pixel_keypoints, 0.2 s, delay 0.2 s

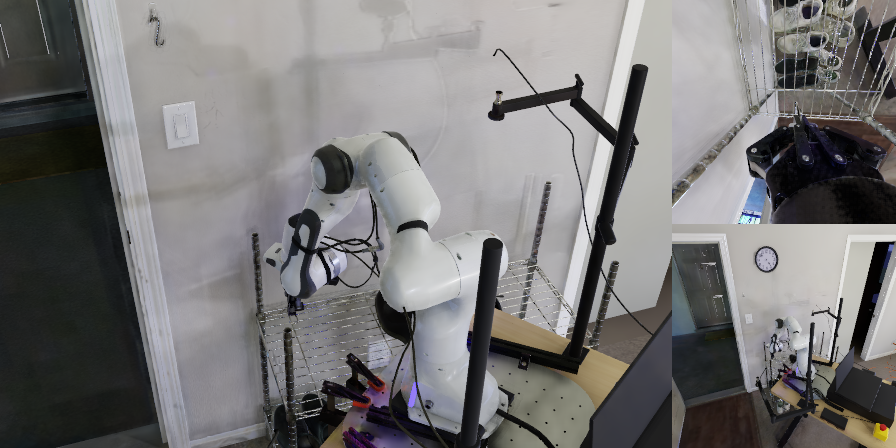R -123 236 2288, -12 71 69, 28 69 -66, 6. Camera 1397, 0 -79 -61

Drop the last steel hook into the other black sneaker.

R477573482471614481473620484
